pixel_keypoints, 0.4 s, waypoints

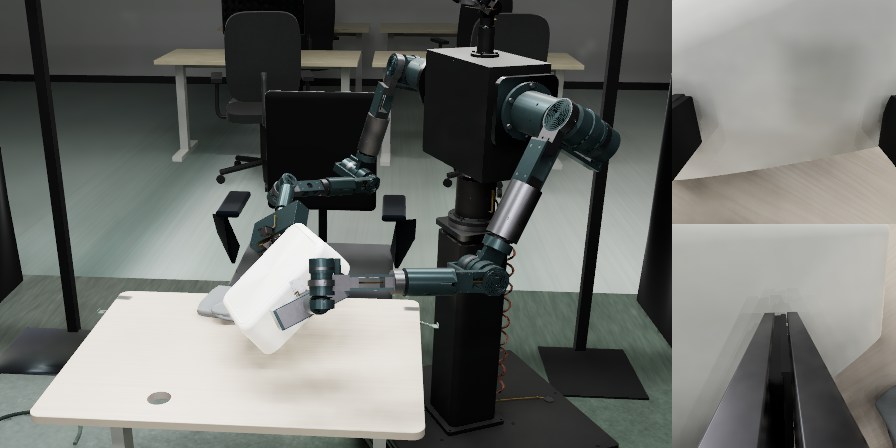R -153 92 1903, -10 72 -69, -76 39 51, 0. L -74 170 1705, -17 9 98, 88 -43 19, 80. Camera 909, 0 -94 -34

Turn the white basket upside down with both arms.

R430509493430566498423569496 L465621503477621503432639497
